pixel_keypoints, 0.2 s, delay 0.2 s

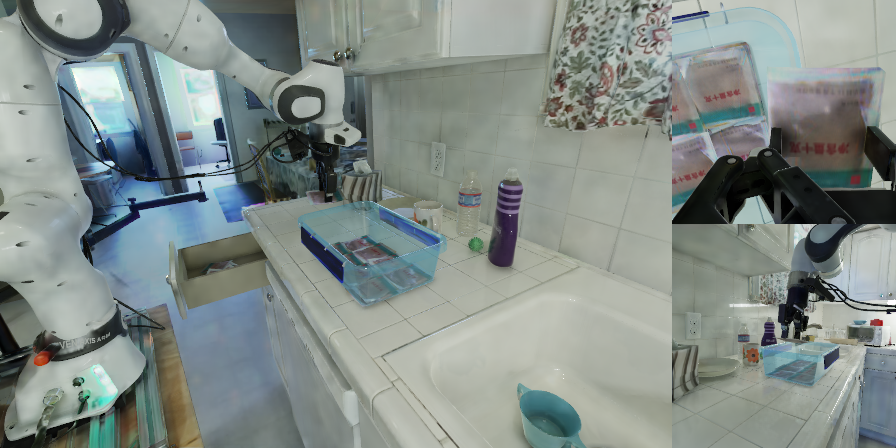R -30 -85 939, -2 82 58, -26 -56 79, 64. Camera 438, -7 -92 -38

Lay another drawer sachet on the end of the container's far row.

R508401455511472464500453455
